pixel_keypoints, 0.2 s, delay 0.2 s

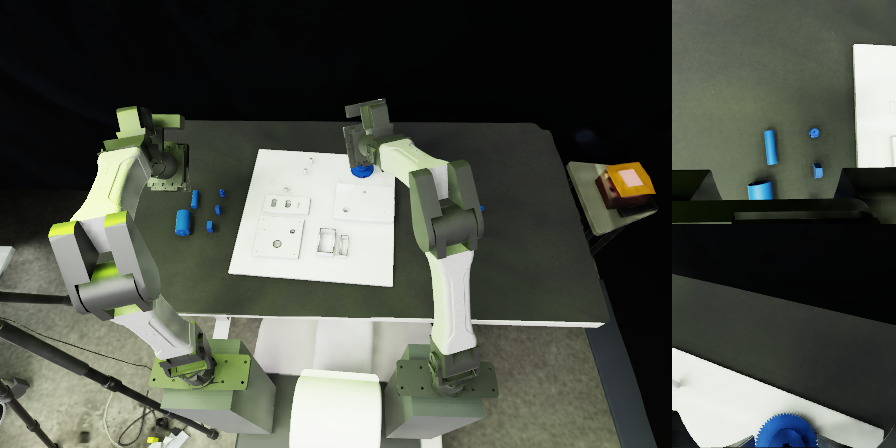R 71 -172 1072, -20 -26 94, 96 -24 13, 52. L -353 -79 933, 2 -3 100, 100 2 -2, 29. Camera 878, -1 -52 -85

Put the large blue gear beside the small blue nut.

R541413511517411512540403511 L323444500356449500337448500
